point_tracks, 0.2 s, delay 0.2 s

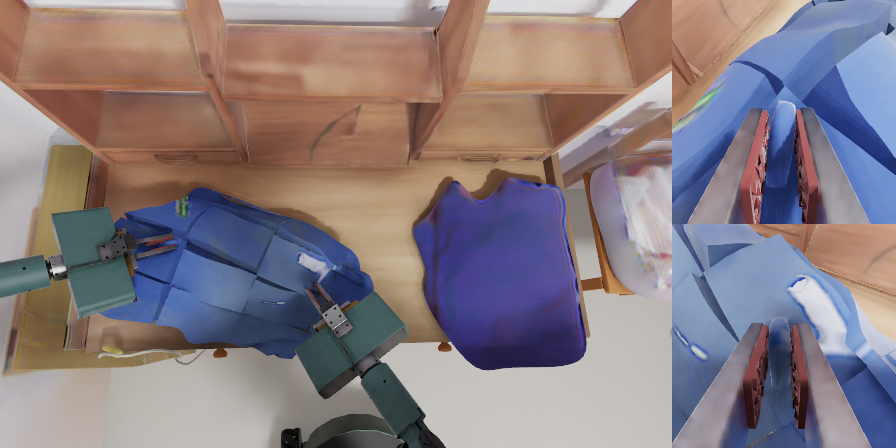R -32 116 646, -53 -58 62, 81 -56 17, 9. L -283 34 649, 76 -19 63, 39 90 -20, 10. Base. Camera 788, 3 -24 -97
0: (357.0, 350.3, 0.572)
1: (309.1, 298.9, 0.644)
2: (323.6, 288.5, 0.649)
10: (82.4, 262.4, 0.574)
11: (169.0, 252.4, 0.646)
12: (163.5, 235.9, 0.652)
base: (0.000, 0.000, 0.000)

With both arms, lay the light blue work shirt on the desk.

0: (395.5, 330.0, 0.532)
1: (336.0, 276.7, 0.593)
2: (345.9, 268.2, 0.597)
10: (93.7, 258.3, 0.527)
11: (183.1, 234.3, 0.597)
12: (177.3, 223.5, 0.600)
base: (0.000, 0.000, 0.003)
